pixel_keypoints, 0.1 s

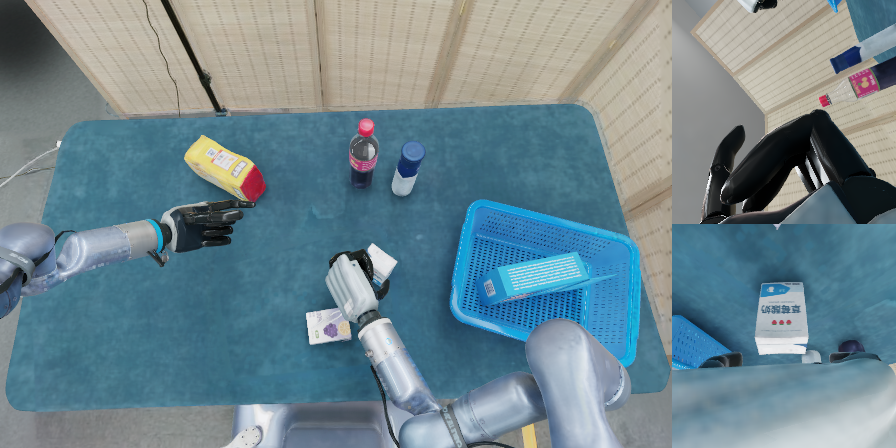R 60 86 742, 34 -10 94, -77 -60 21, 82, tips -17 79 132, -26 147 141, -30 78 91, -45 81 82, -56 79 62. L -163 -24 688, 92 -38 -11, 3 -22 97, 82, tips 14 78 133, 28 146 141, 27 78 85, 41 83 72, 58 79 64. Camera 875, -2 -35 -94

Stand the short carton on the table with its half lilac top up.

R516589494550605501509546499t500500500i500500500 L350518500415472505399490495t500501500i500499500
